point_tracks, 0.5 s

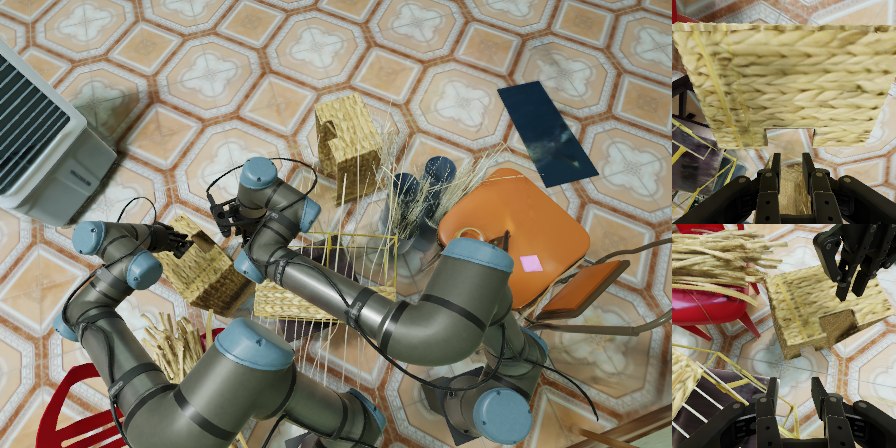R -267 43 1003, -35 50 79, -50 -82 29, 40. L -447 49 1055, 26 7 96, -72 -65 24, 26. Camera 1487, 0 -35 -94
0: (248.8, 217.3, 0.908)
1: (246.7, 247.8, 0.995)
2: (237.7, 230.3, 1.012)
10: (156.4, 239.3, 0.940)
11: (181.8, 235.4, 1.061)
12: (191.3, 245.6, 1.050)

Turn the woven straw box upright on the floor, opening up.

0: (236.3, 225.0, 1.003)
1: (240.6, 254.2, 1.087)
2: (228.0, 241.3, 1.102)
10: (156.3, 239.3, 0.940)
11: (181.7, 235.3, 1.061)
12: (191.2, 245.5, 1.050)
